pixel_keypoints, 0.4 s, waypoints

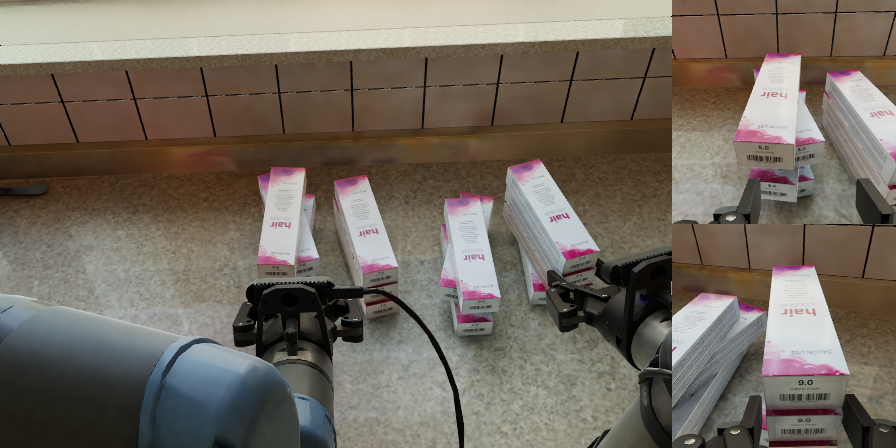R 295 61 1008, -24 -35 91, 96 -24 16, 56. L -41 83 973, 0 -37 93, 100 -4 -2, 65. Camera 897, -4 -65 -76

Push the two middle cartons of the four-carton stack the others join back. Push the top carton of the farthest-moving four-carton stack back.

R793640500712585501763564500 L419676484474598482398595487
